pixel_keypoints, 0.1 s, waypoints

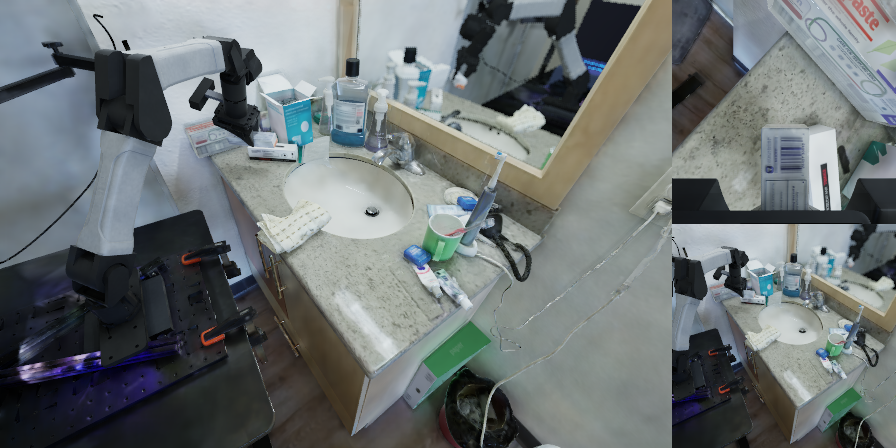R -238 -244 840, -22 43 88, 21 -86 47, 31. Camera 518, 1 -71 -70

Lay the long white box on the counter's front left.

R418344560413399543417386541
